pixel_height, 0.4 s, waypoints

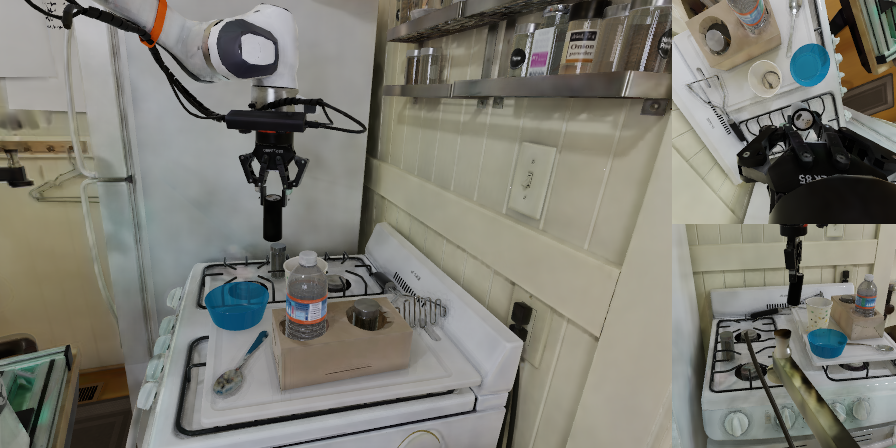R -116 208 734, 0 100 -4, -99 0 11, 39. Camera 492, 2 32 95, 100 -6 0

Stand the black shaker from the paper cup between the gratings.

R254247174492509502462
